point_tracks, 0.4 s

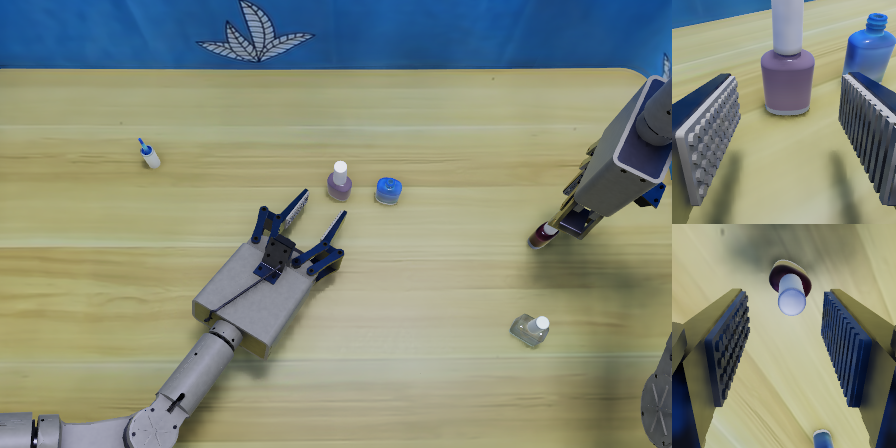R 267 -20 714, -2 31 95, -49 83 -28, 35. L -20 -15 783, 48 -66 58, 86 48 -16, 46. Camera 777, 2 -33 -95
0: (615.9, 164.3, 0.600)
1: (578.7, 187.4, 0.721)
2: (560.3, 226.8, 0.706)
10: (268.1, 280.0, 0.713)
11: (342.5, 224.8, 0.778)
12: (297.4, 199.4, 0.788)

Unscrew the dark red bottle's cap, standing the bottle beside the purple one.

0: (605.0, 174.6, 0.621)
1: (571.1, 195.9, 0.742)
2: (553.1, 234.7, 0.726)
10: (268.1, 280.0, 0.713)
11: (343.1, 225.1, 0.778)
12: (296.8, 199.1, 0.788)
